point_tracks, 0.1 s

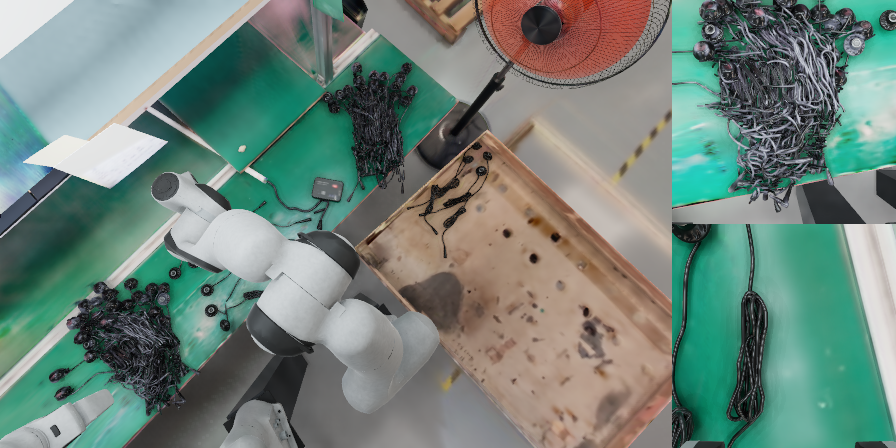R -391 -40 1010, -1 16 99, -54 -83 13, 53. L -564 431 732, 0 11 99, 81 -59 7, 78. Camera 1246, 0 -16 -99
0: (194.9, 202.6, 0.892)
1: (216.6, 221.1, 1.006)
2: (205.2, 201.7, 1.015)
10: (38.3, 444.5, 0.613)
11: (105.2, 401.0, 0.735)
12: (68.1, 428.2, 0.729)

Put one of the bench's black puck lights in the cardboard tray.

0: (197.2, 211.2, 0.882)
1: (219.4, 228.8, 0.996)
2: (208.0, 209.0, 1.006)
10: (38.5, 444.5, 0.613)
11: (105.3, 400.9, 0.736)
12: (68.1, 428.1, 0.729)
